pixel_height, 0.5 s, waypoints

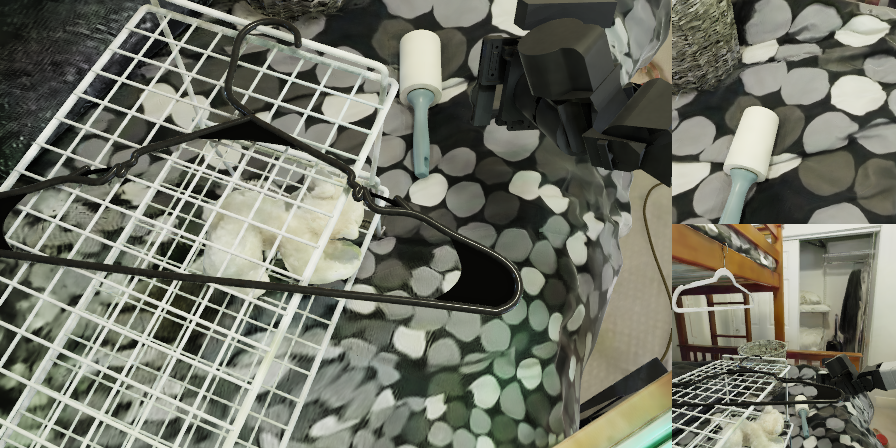R 204 618 457, -15 52 84, 99 9 12, 67. Camera 1074, 0 91 42, 100 0 0

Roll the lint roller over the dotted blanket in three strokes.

R449096414505518503501
